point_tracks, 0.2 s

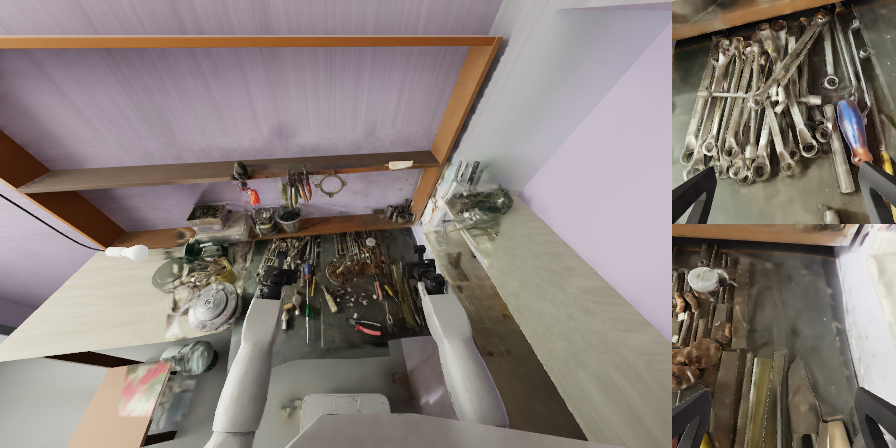R 342 172 834, 7 -16 98, 99 -10 -9, 89. L -231 201 839, -8 -12 99, 99 12 9, 89. Base. Camera 924, 0 -69 -73
0: (423.5, 274.3, 0.716)
1: (400.5, 263.8, 0.839)
2: (425.8, 261.9, 0.829)
10: (278.1, 280.0, 0.720)
11: (296.5, 270.1, 0.844)
12: (271.8, 267.8, 0.834)
base: (0.000, 0.000, 0.000)

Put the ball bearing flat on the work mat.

0: (423.4, 274.3, 0.716)
1: (400.5, 263.8, 0.839)
2: (425.8, 261.8, 0.829)
base: (0.008, -0.001, 0.000)
